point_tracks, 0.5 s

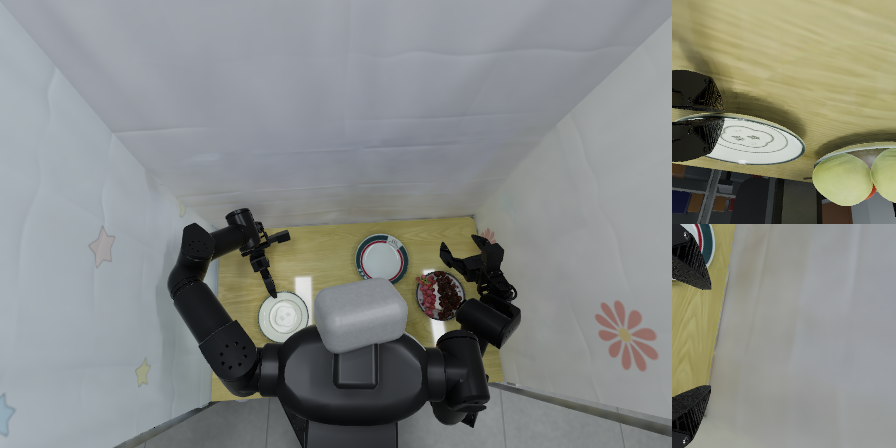R 378 43 1176, -19 -60 78, 97 -22 7, 92. L -219 252 1329, 33 90 29, 23 22 -95, 4. Camera 1373, 1 -30 -95
0: (474.5, 263.4, 1.082)
1: (439.1, 241.6, 1.172)
2: (473.1, 233.5, 1.179)
10: (261.6, 265.5, 1.295)
11: (274.8, 296.2, 1.318)
12: (274.3, 293.5, 1.341)

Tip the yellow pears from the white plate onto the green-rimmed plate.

10: (261.7, 265.6, 1.299)
11: (275.0, 297.2, 1.313)
12: (274.1, 292.5, 1.353)
